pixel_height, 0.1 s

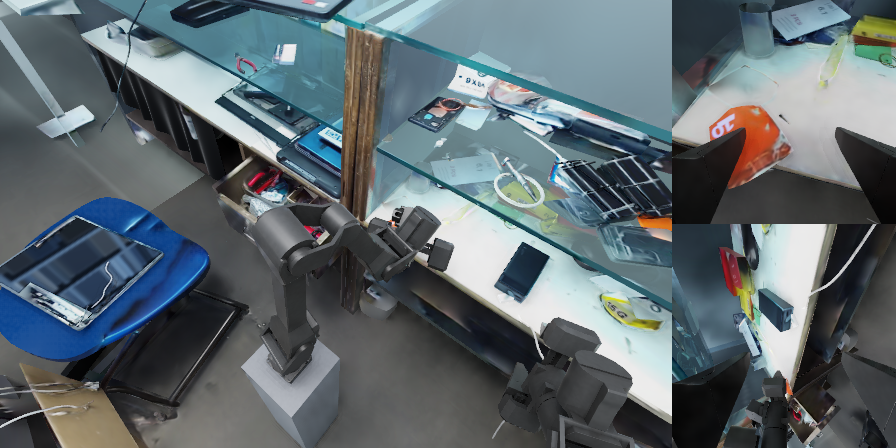R 331 605 210, 25 55 79, -29 83 -48, 84. L 187 693 502, 39 59 70, 89 -6 -45, 84. Camera 1126, 0 79 62, 100 0 0

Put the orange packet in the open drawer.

R533348521500500500502 L403239453487486476501
